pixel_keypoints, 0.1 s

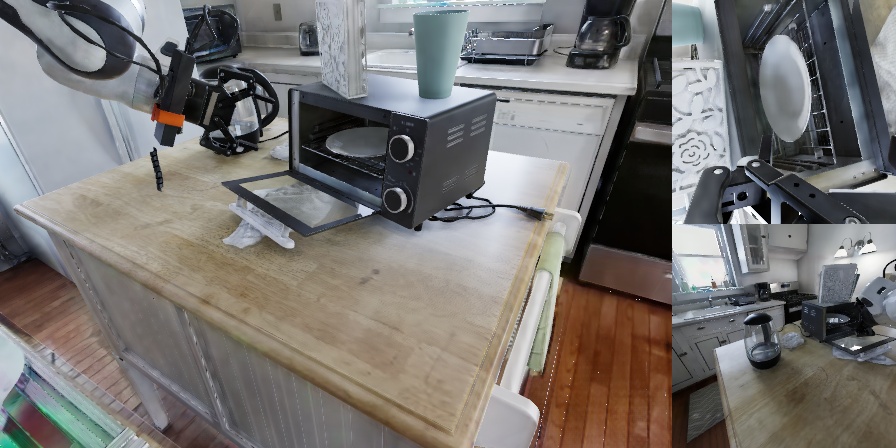R -132 -184 713, 88 22 43, -39 84 37, 88. Camera 378, -5 -85 -53

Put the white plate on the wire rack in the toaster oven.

R365320501440312501422392501
